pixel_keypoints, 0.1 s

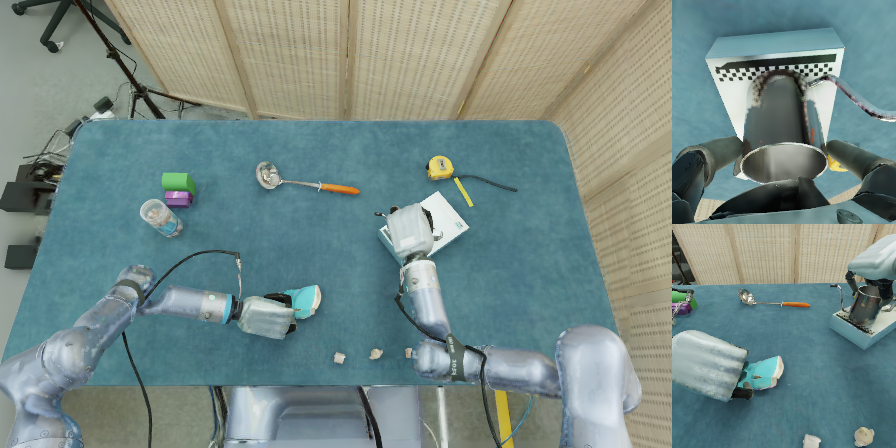R 169 14 802, 35 7 93, -51 -82 25, 61, tips -7 89 121, -25 143 138, -26 77 91, -40 74 78, -56 68 70. L -129 200 837, 7 7 99, 90 43 -10, 28, tips -5 94 114, 15 127 141, 25 76 97, 36 77 77, 51 74 68. Camera 869, 1 -36 -93

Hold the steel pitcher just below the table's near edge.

R566504500580519507571499493 L431644502452636503436624501t500500500i500500500
